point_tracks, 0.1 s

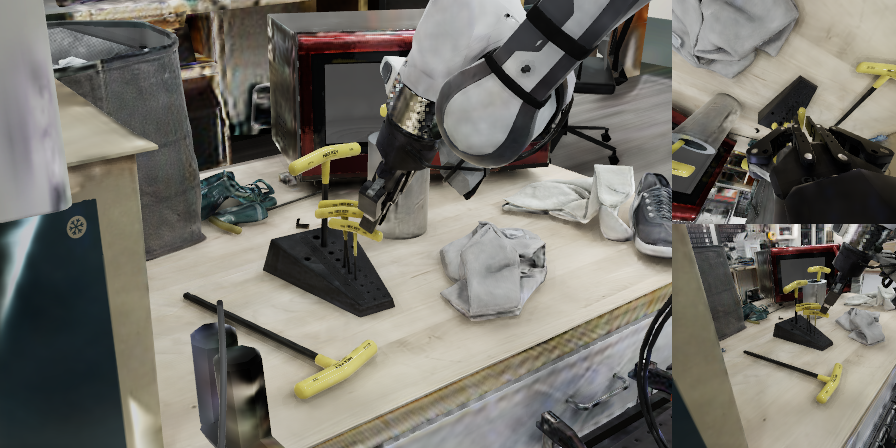R 49 -7 1037, -28 70 65, -52 46 -72, 19. Camera 533, 0 -92 -40
0: (405.2, 147.9, 0.958)
1: (381.1, 211.8, 1.051)
2: (366.7, 225.4, 1.023)

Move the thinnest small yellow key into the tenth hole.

0: (401.4, 158.1, 0.967)
1: (377.2, 221.0, 1.059)
2: (362.8, 234.6, 1.031)
